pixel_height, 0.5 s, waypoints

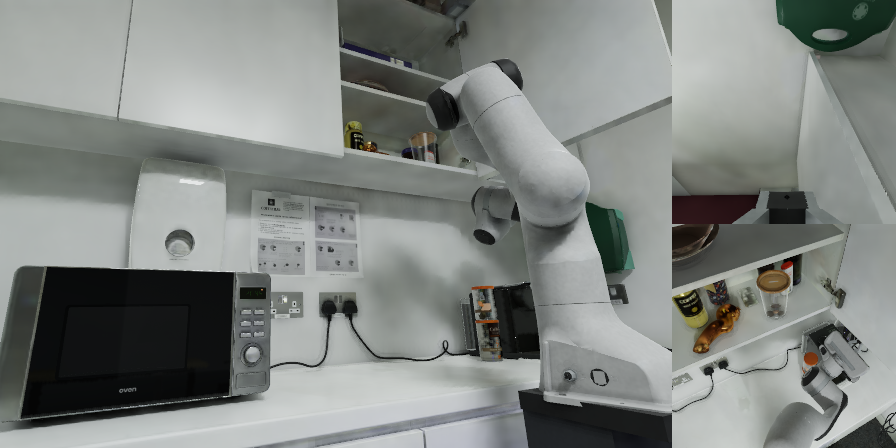R 667 -414 1218, 70 -62 34, -43 1 90, 0. Camera 145, 1 -26 97, 100 4 0

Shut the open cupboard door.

R554174585511518454500
